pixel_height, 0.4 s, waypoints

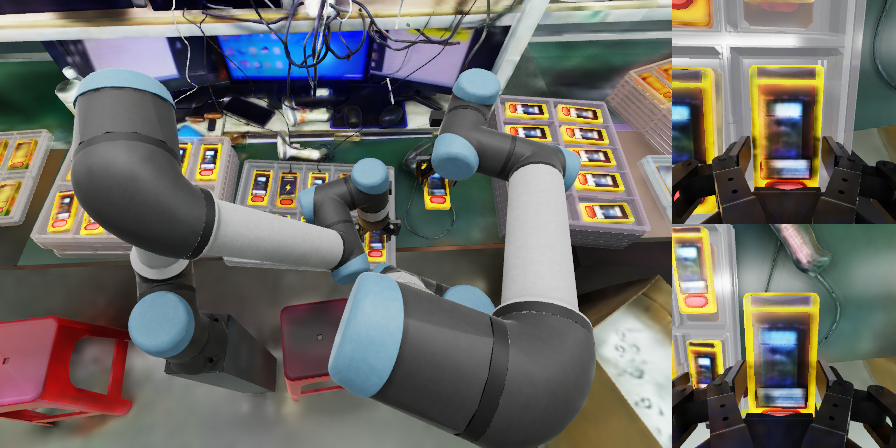R 246 719 507, 0 100 1, 100 0 -6, 55. L 103 875 432, 12 99 -1, 99 -12 -6, 58. Camera 925, 0 88 48, 100 0 0

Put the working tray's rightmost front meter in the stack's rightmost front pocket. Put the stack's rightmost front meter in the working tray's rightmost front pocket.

R438182206500500500489 L374233073500500500510
